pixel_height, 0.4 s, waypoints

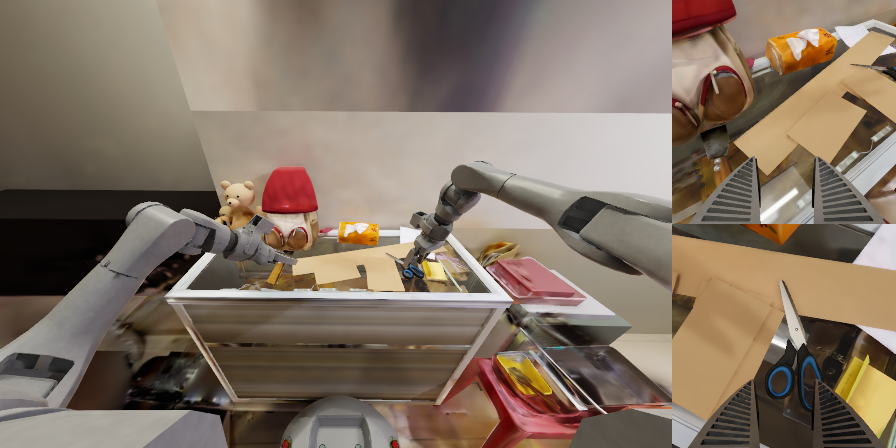R 314 525 599, -11 97 24, 91 0 40, 62. L -173 459 547, 41 71 58, 82 0 -57, 60. Base. Camera 596, 0 50 87, 100 -1 0

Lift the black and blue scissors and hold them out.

R411269039499500499501 L288258137500500500499 B500500500
